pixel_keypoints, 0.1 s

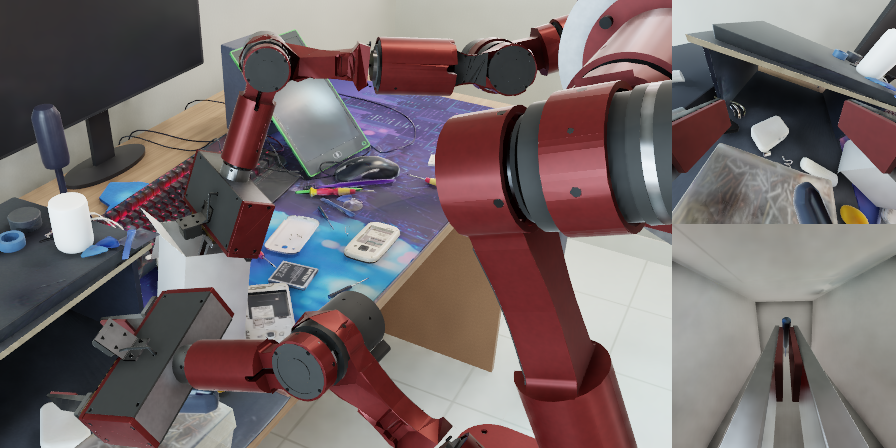R -174 69 1060, -32 88 34, -48 -46 75, 4. L -260 146 852, -81 9 58, 36 -70 62, 92. Camera 716, 0 -85 -52

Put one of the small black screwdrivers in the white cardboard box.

R393456500371583502366572499 L333706497
